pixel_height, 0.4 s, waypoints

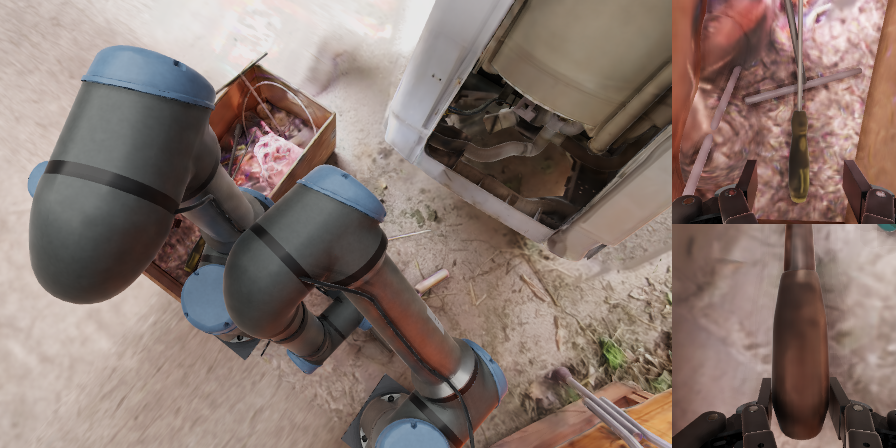R -39 1193 159, -6 100 6, 94 8 -32, 39. L -404 998 275, 32 95 5, 87 -27 -42, 61. Camera 1232, 0 97 25, 100 0 0

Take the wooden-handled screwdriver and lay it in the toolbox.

R322277047500500500461 L167217240500500500499
